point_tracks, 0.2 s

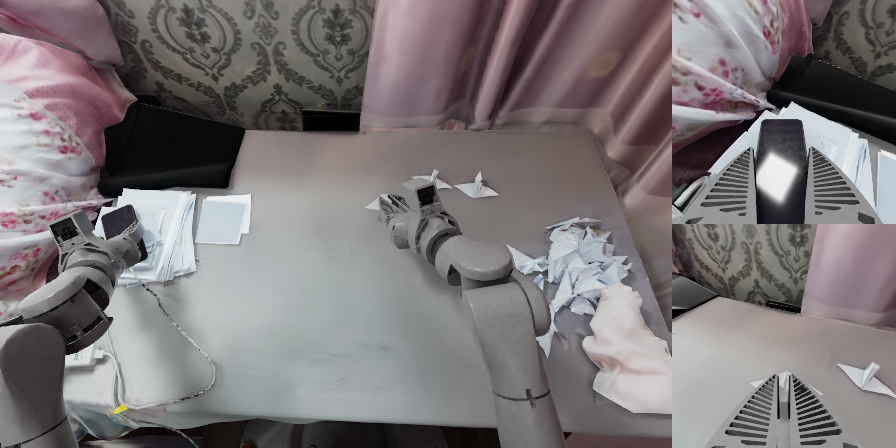R 113 -50 773, -26 -37 89, 94 -32 14, 13. L -457 20 748, -34 -27 90, 87 -44 20, 69. Camera 716, -4 -48 -88
0: (412.2, 220.7, 0.665)
1: (380.6, 203.4, 0.770)
2: (394.2, 198.7, 0.775)
10: (107.0, 253.0, 0.640)
11: (141.1, 224.0, 0.757)
12: (99.2, 242.8, 0.739)

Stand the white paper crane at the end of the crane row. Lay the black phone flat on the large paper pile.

0: (413.5, 207.1, 0.678)
1: (382.0, 191.3, 0.782)
2: (394.9, 186.8, 0.786)
10: (107.9, 249.8, 0.653)
11: (139.4, 222.7, 0.769)
12: (102.7, 238.8, 0.753)
